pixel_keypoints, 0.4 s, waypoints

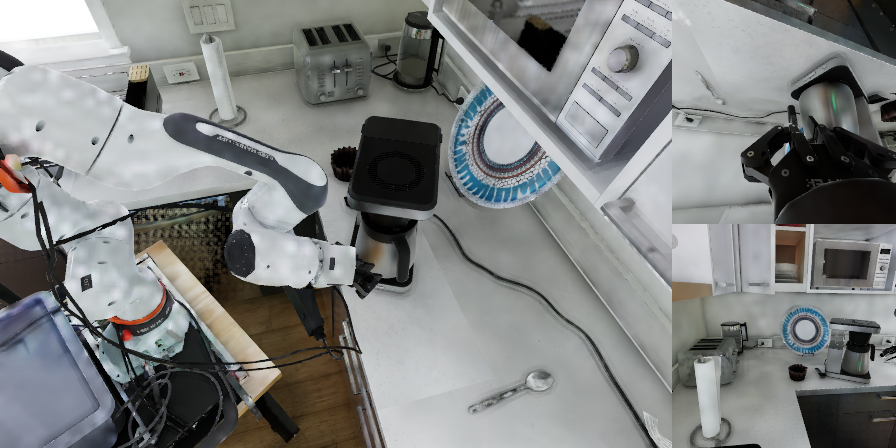R 78 105 809, 64 18 75, -48 -67 57, 25. Camera 873, 0 -62 -79

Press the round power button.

R490620496524609521512595508
